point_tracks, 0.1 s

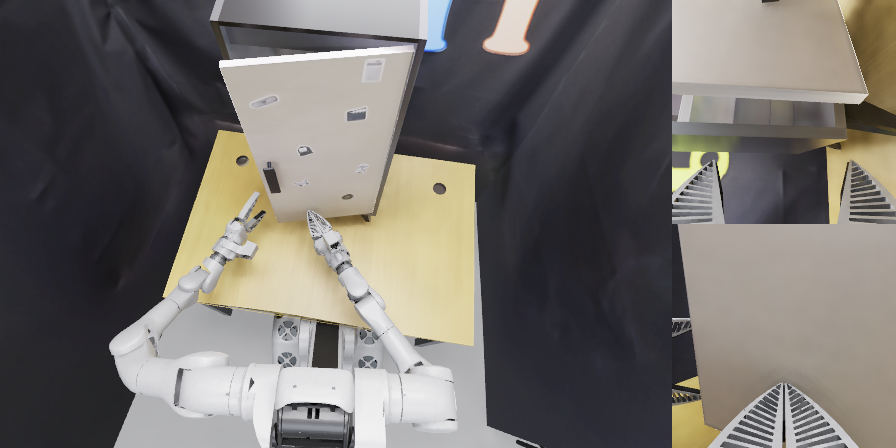R -92 -36 1300, -48 -74 48, 87 -45 19, 0. L -283 -74 1334, 47 -78 42, -1 47 88, 119. Camera 1420, 1 -37 -93
0: (326.0, 239.1, 1.242)
1: (308.0, 215.3, 1.298)
2: (312.9, 212.8, 1.301)
10: (241.1, 229.4, 1.284)
11: (263.0, 213.5, 1.395)
12: (256.3, 193.9, 1.273)

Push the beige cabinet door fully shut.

0: (325.0, 233.3, 1.250)
1: (307.6, 209.5, 1.305)
2: (312.5, 207.1, 1.309)
10: (241.1, 229.4, 1.284)
11: (263.1, 213.5, 1.396)
12: (256.3, 193.8, 1.273)
